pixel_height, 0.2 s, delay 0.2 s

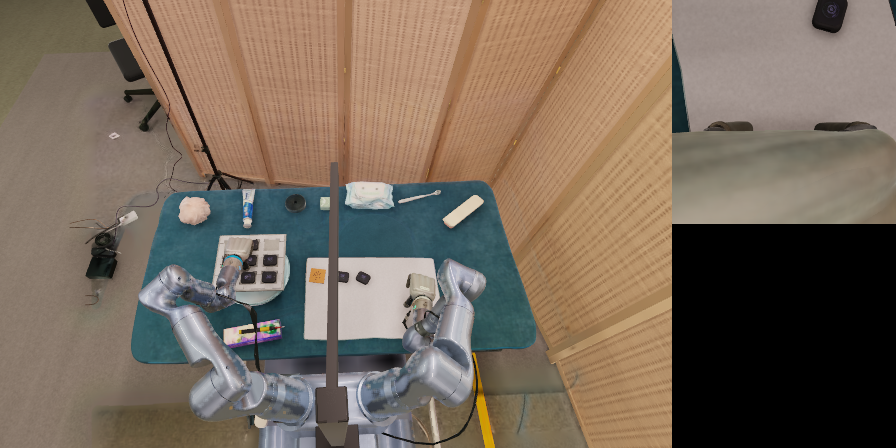R 227 1204 474, -46 88 10, 22 0 98, 56, tips -21 88 126, -35 132 145, -32 80 87, -47 77 77, -62 78 66. L -317 1179 596, 17 99 2, 4 -2 100, 40, tips 0 89 122, 17 126 143, 24 77 98, 36 78 78, 52 78 69. Camera 1287, -1 85 53, 100 1 0

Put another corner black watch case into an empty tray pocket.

R407295083500500500505t500501500i500500500 L249260105500500500485t500500500
